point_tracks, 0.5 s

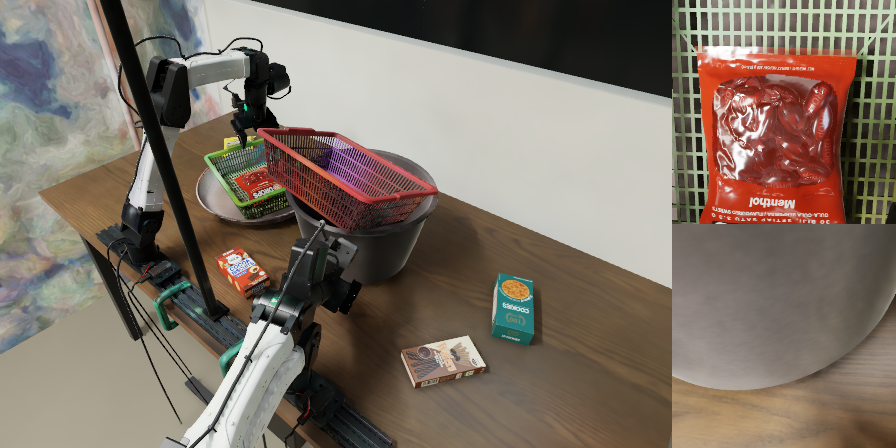R 0 106 874, 33 -12 94, 85 47 -24, 89. L -233 -236 1212, -16 63 76, 84 -32 44, 69. Camera 759, 1 -77 -64
0: (313.7, 290.7, 0.762)
1: (313.8, 262.0, 0.887)
2: (358.4, 288.5, 0.861)
10: (255.5, 106.8, 1.121)
11: (269.0, 138.4, 1.232)
12: (240.4, 145.7, 1.192)

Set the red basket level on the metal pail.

0: (313.7, 290.6, 0.762)
1: (313.8, 261.9, 0.887)
2: (358.4, 288.4, 0.861)
10: (256.5, 104.5, 1.091)
11: (269.9, 136.3, 1.203)
12: (241.2, 145.1, 1.160)
